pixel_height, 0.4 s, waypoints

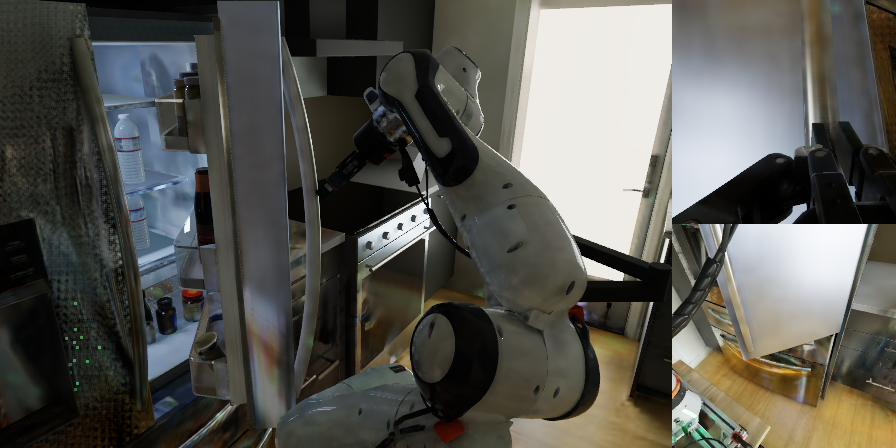R -23 259 895, -69 70 19, -26 1 -97, 11. Camera 789, 0 34 94, 100 0 0

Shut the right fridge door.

R290197524502513506501
